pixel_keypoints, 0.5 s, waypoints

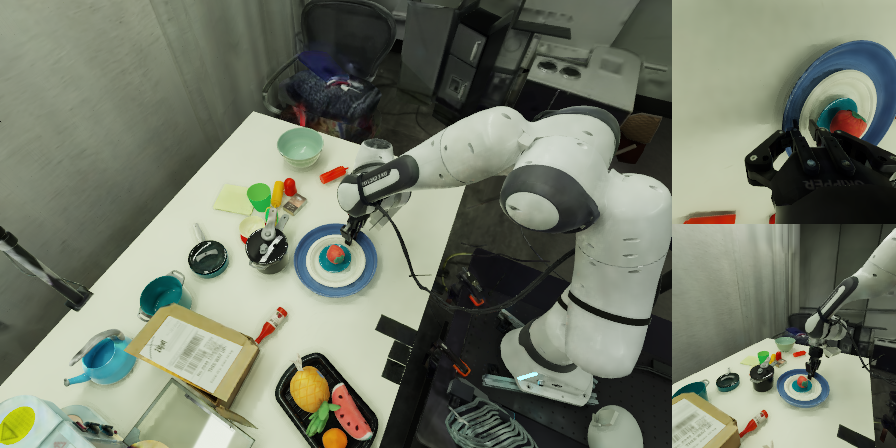R 47 47 1088, -15 72 68, -57 50 -65, 25. Camera 955, 0 -56 -83

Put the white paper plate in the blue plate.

R528453447527490464511510437
